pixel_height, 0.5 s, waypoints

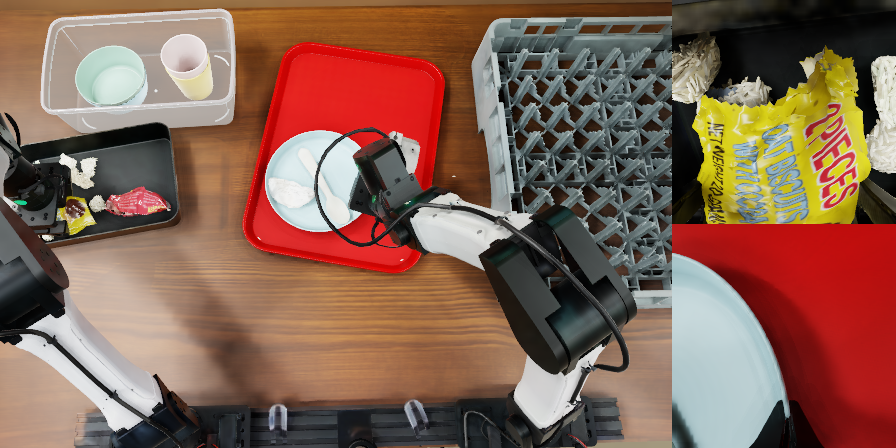R 61 890 366, -18 83 53, 93 32 -18, 3. L -449 884 316, 1 100 -1, -8 1 100, 65. Camera 914, 0 95 32, 100 0 0

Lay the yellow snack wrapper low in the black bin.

R372188023500500500497 L064214030500500500515
